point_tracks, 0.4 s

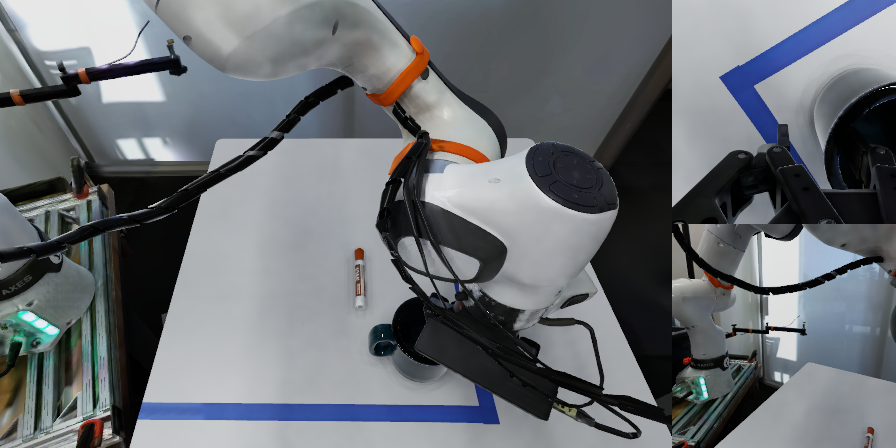R 176 180 561, 1 63 77, -85 -41 35, 44. Camera 631, 0 -63 -78
0: (487.8, 313.9, 0.468)
1: (486.4, 366.4, 0.550)
2: (442.0, 342.3, 0.572)

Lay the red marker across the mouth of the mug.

0: (496.6, 292.1, 0.433)
1: (492.4, 350.8, 0.516)
2: (444.8, 325.6, 0.537)
